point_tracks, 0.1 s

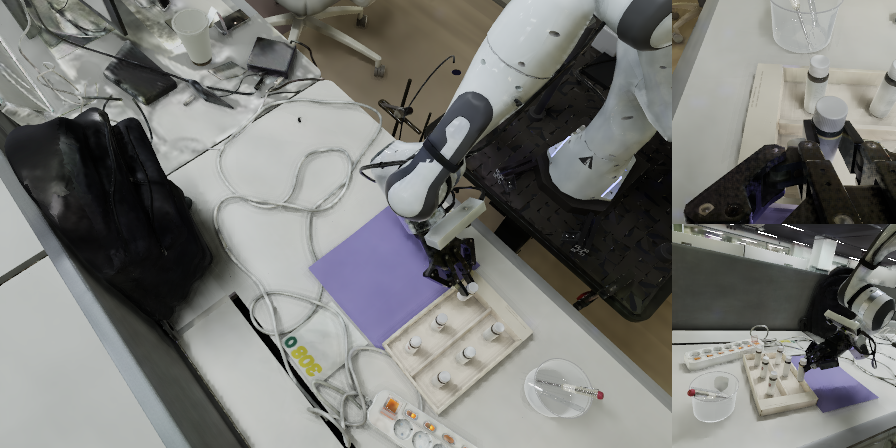R 278 134 985, 55 81 20, -75 59 -30, 23. Camera 1041, 1 -44 -90
0: (438.6, 241.5, 0.961)
1: (473.8, 280.8, 0.992)
2: (460.3, 293.3, 0.979)

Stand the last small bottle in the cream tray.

0: (436.0, 249.9, 0.989)
1: (469.5, 291.5, 1.008)
2: (463.3, 297.3, 1.002)
